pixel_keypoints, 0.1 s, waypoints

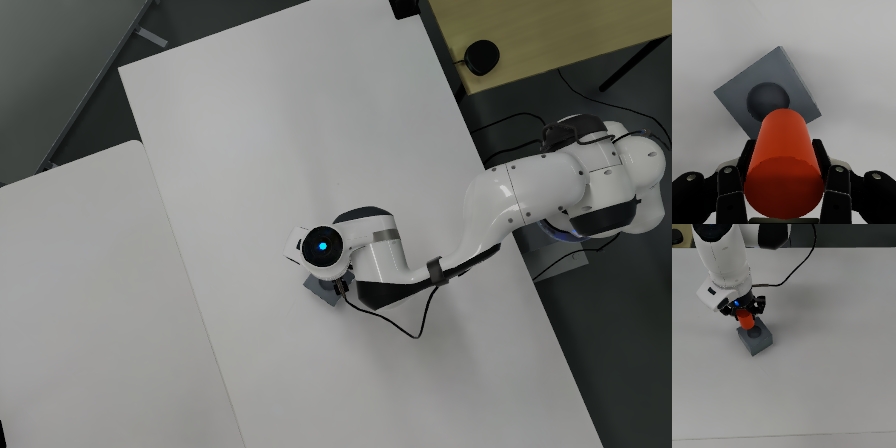R -7 96 1353, 5 17 98, -36 -91 17, 46. Camera 1504, 0 -16 -99

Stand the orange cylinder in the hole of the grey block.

R490573504496585507493569501
